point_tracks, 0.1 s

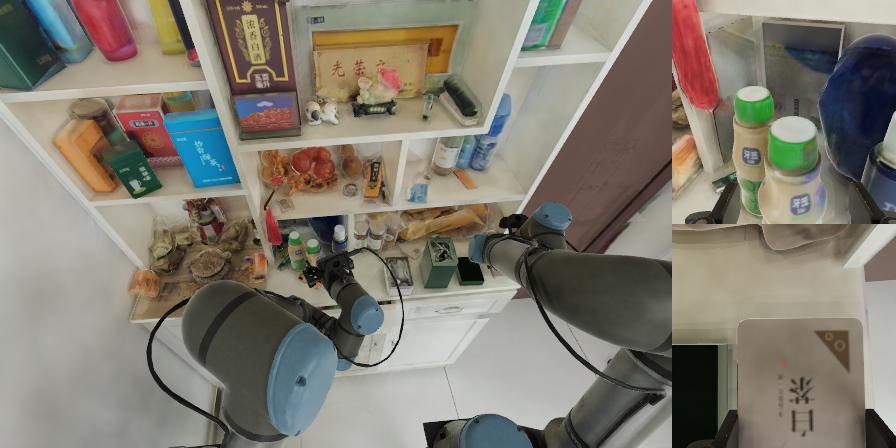R 539 136 1068, 3 49 87, 100 -3 -1, 78. L -51 104 993, -40 -36 84, 89 -36 27, 74. Camera 972, -2 -64 -77
0: (518.0, 250.0, 0.964)
1: (486.1, 266.1, 1.069)
2: (516.3, 265.2, 1.068)
10: (334.8, 278.2, 0.892)
11: (333.1, 252.4, 1.005)
12: (305.0, 264.4, 0.981)

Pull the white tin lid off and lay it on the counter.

0: (517.5, 250.8, 0.967)
1: (491.9, 266.6, 1.072)
2: (509.6, 266.1, 1.071)
10: (333.2, 276.0, 0.907)
11: (331.4, 250.8, 1.020)
12: (303.6, 262.8, 0.995)
